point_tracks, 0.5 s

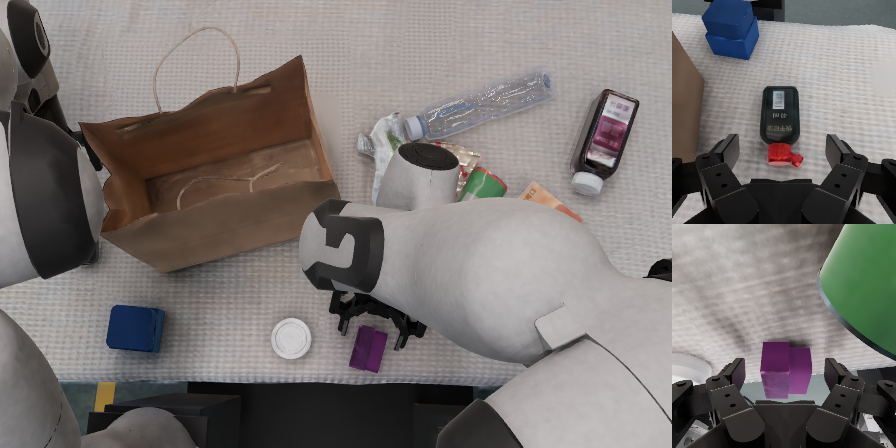R 52 160 970, -16 72 67, 96 26 -5, 71. L -396 -45 973, 8 81 59, -99 12 -2, 76. Camera 1010, 0 -21 -98
0: (389.3, 278.9, 0.890)
1: (341.6, 325.8, 0.973)
2: (402.1, 342.8, 0.968)
10: (34.7, 119.3, 0.903)
11: (30.3, 197.3, 0.972)
12: (96.3, 189.5, 0.974)

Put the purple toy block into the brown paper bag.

0: (390.3, 281.0, 0.888)
1: (366.0, 334.2, 0.969)
2: (379.4, 338.0, 0.968)
10: (34.9, 119.3, 0.903)
11: (30.3, 197.2, 0.972)
12: (96.3, 189.5, 0.975)
